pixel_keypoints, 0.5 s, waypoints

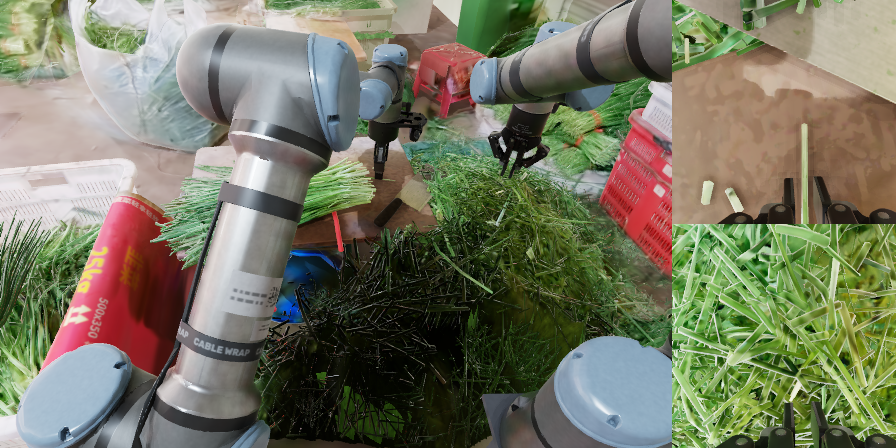R 410 -125 941, -1 72 69, 83 39 -40, 15. L 116 -136 1057, 0 72 69, -17 68 -71, 17. Camera 658, 0 -72 -69

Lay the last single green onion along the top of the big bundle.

R687355500664419498676424502 L547369504542432506543422501
